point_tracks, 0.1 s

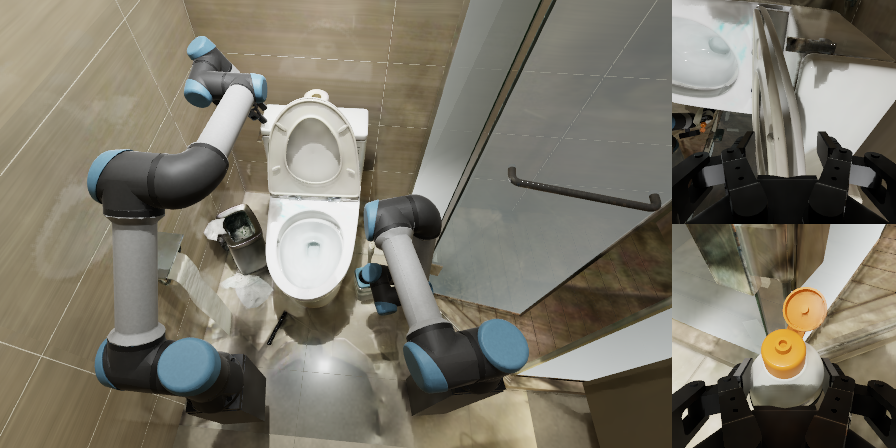R 314 237 1543, 64 19 75, 35 80 -50, 57. L -255 -387 1234, 47 40 79, -10 -87 49, 56. Camera 1641, 0 -55 -84
0: (393.8, 276.1, 1.453)
1: (404.1, 270.7, 1.562)
2: (412.0, 286.0, 1.524)
10: (239.4, 89.1, 1.139)
11: (262.9, 105.5, 1.252)
12: (262.9, 121.0, 1.215)

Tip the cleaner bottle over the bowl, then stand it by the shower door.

0: (394.3, 276.7, 1.456)
1: (406.5, 275.2, 1.555)
2: (410.4, 282.7, 1.536)
